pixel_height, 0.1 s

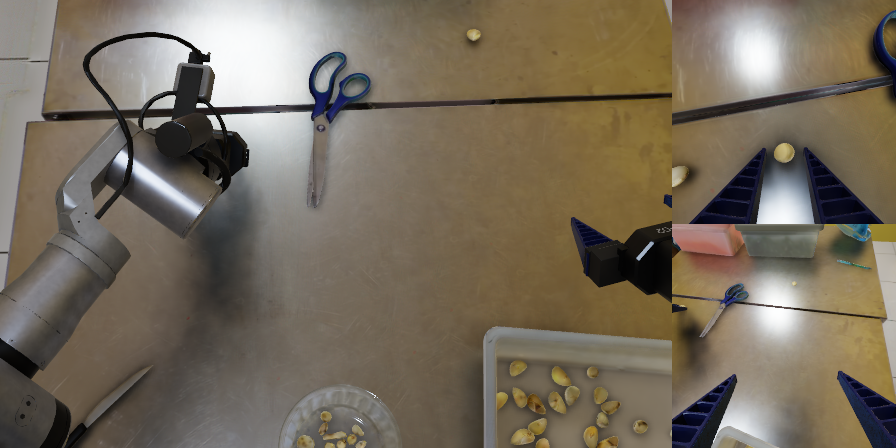R 302 632 291, -24 61 75, 96 4 27, 103. L -150 849 490, 8 76 64, 99 -1 -12, 39. Camera 864, 2 92 40, 100 -2 0

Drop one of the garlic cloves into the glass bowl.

L215143014500500501493
